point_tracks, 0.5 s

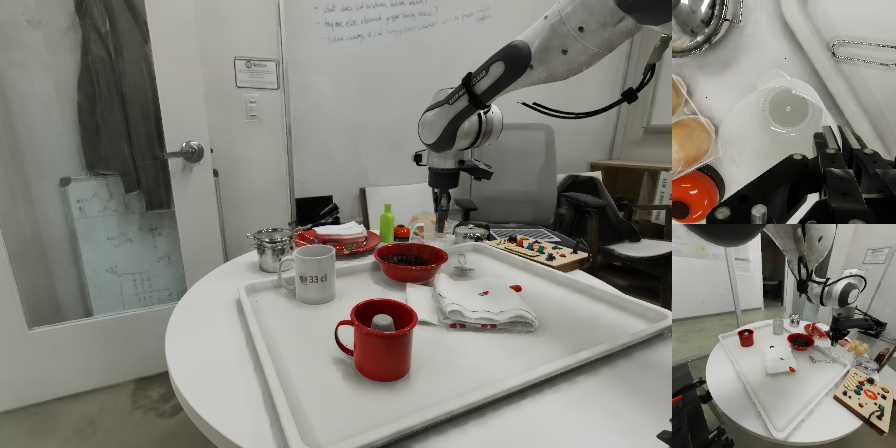R 273 13 909, 3 94 33, -18 33 -93, 4. Camera 327, -2 -97 -26
0: (442.8, 184.1, 0.869)
1: (439.2, 227.2, 0.920)
2: (440.1, 230.3, 0.898)

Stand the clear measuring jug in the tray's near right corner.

0: (447.1, 150.9, 0.838)
1: (443.3, 197.7, 0.887)
2: (444.2, 199.7, 0.868)
